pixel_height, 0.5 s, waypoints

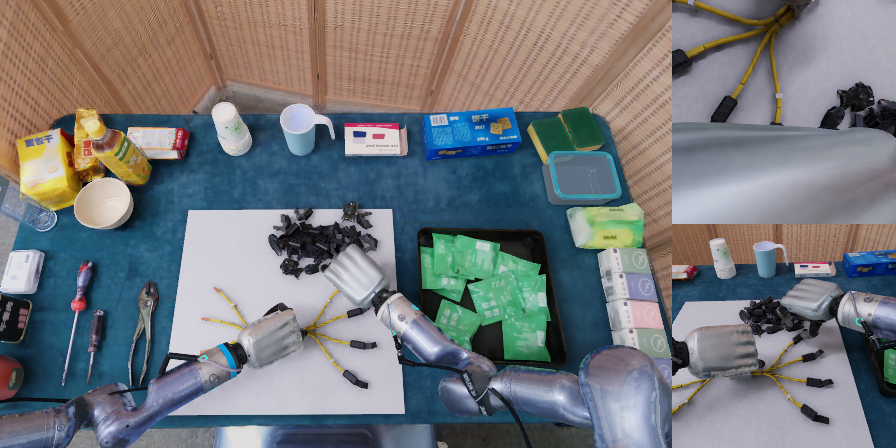R 10 790 188, -34 94 -4, -74 -24 62, 27, tips -23 91 116, -38 118 138, -48 81 99, -53 75 77, -67 75 62. L -114 811 96, -5 97 25, 97 -1 24, 13, tips -2 92 115, 16 108 142, 21 86 90, 34 80 75, 51 84 68. Camera 840, 0 93 37, 100 0 0

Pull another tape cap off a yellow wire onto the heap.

R344282044501498487507t500500500i500500500 L279332025499500501498t500500500
